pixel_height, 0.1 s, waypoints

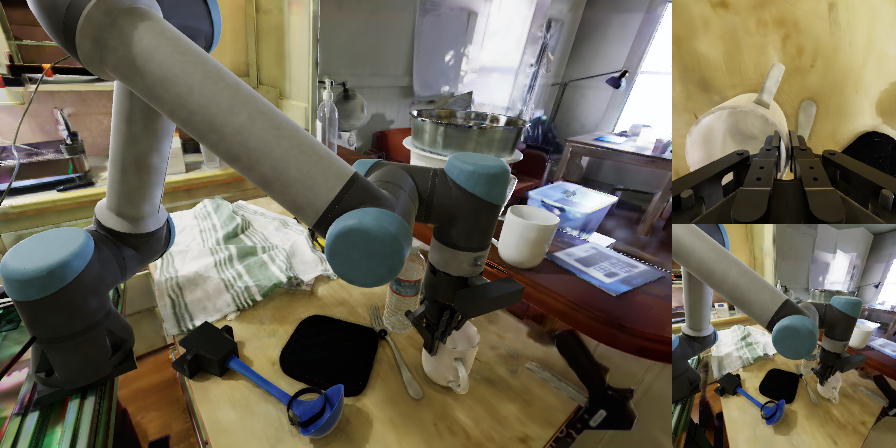R 180 405 387, 0 100 0, -91 0 -40, 7. Camera 495, 2 46 89, 100 -5 0

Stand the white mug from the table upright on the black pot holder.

R433328118500501501493
